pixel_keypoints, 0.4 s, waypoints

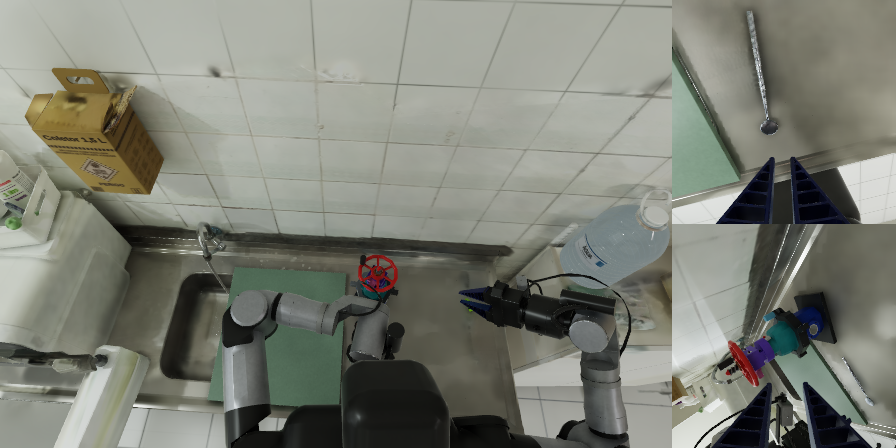R 336 192 957, -68 -13 72, 27 87 42, 28. L 96 398 1003, 9 57 82, 96 17 -22, 16. Camera 1170, -1 -48 -88

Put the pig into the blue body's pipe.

R678648512631613506635632517 L534695555538718548522714544
